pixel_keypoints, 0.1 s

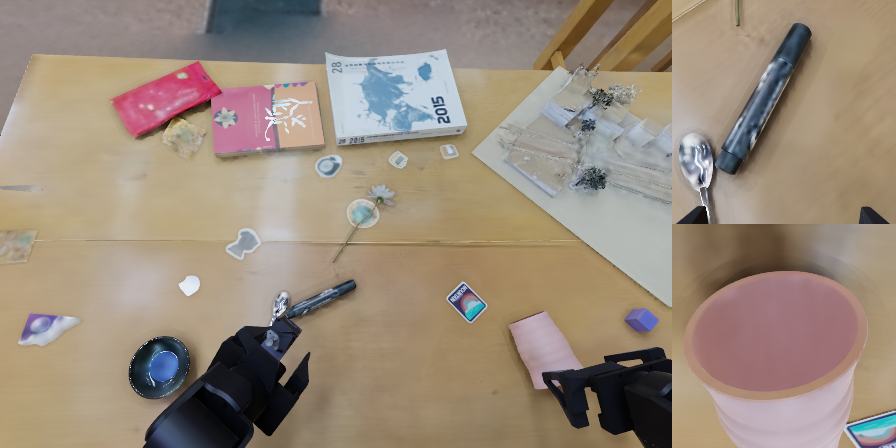R 351 211 485, -8 11 99, -98 19 -10, 98. L -65 164 454, 37 -20 91, 79 59 -19, 53. Camera 617, 3 -35 -94

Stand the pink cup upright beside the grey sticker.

R813750557766689546695728538 L394774500474711499431654501
